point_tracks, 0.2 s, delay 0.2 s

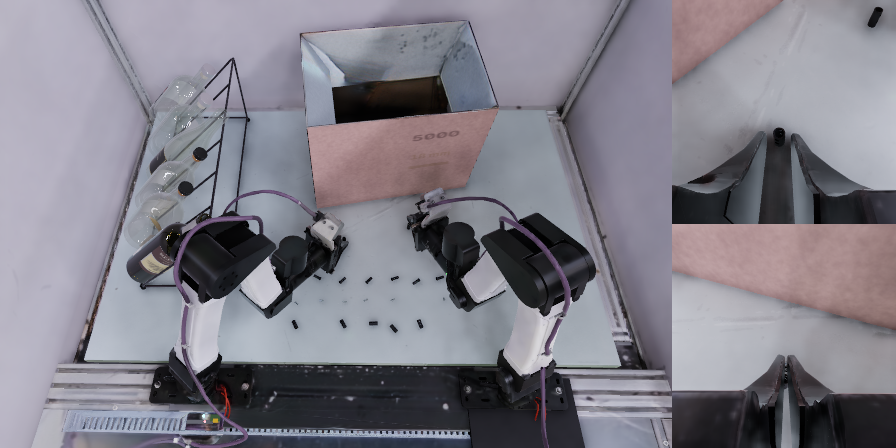R 172 -14 1048, -41 -67 62, 90 -41 16, 3. L 12 39 1064, 64 -52 56, 76 55 -35, 19. Camera 954, -3 -51 -86
0: (440.6, 255.1, 0.974)
1: (407.0, 219.9, 1.047)
2: (415.9, 215.7, 1.050)
10: (306.1, 270.6, 0.997)
11: (347.7, 245.5, 1.057)
12: (335.0, 236.0, 1.071)

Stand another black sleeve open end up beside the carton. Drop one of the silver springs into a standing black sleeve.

0: (440.0, 258.3, 0.985)
1: (407.4, 223.9, 1.060)
2: (415.1, 220.3, 1.063)
10: (306.3, 270.6, 0.996)
11: (348.2, 245.4, 1.056)
12: (335.1, 235.7, 1.070)
